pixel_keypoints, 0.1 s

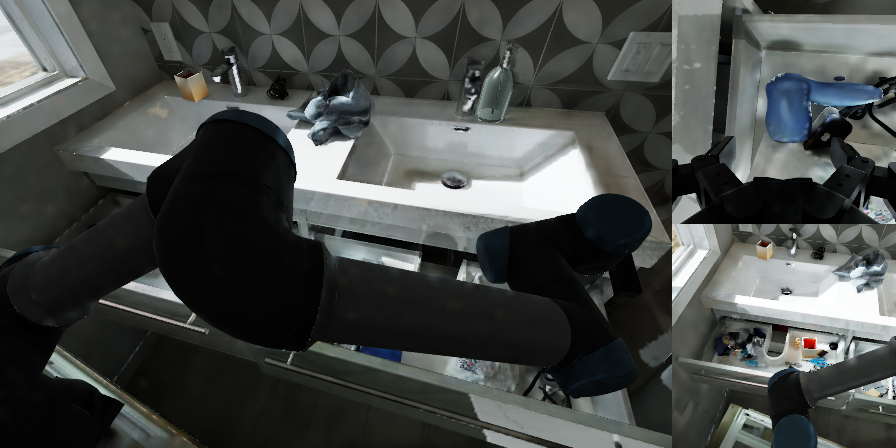R 420 136 655, 24 49 84, -16 87 -46, 85. Camera 480, -6 -70 -71

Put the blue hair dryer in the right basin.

R733573509708570506715641511
